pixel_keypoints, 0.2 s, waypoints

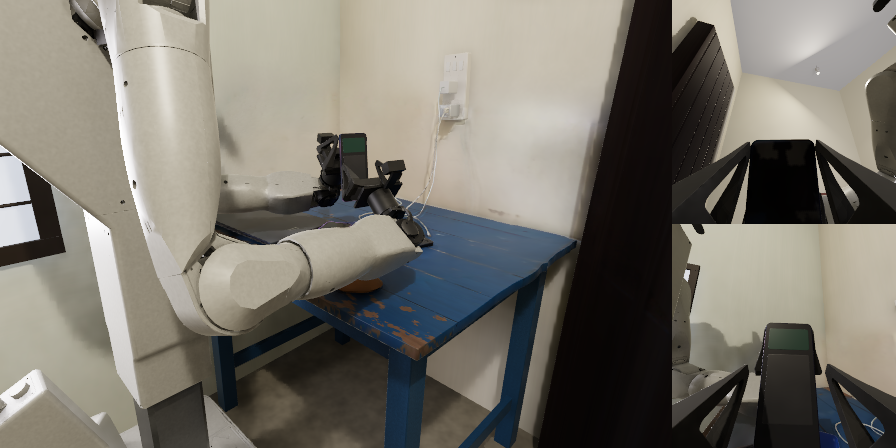R 60 -132 940, -39 -79 48, 88 -16 46, 89. L 34 -205 975, 31 -55 -77, -88 15 -46, 75. Camera 411, 0 -95 -31

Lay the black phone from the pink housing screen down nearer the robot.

R545477515503423514544416516 L499422500504375510523373490
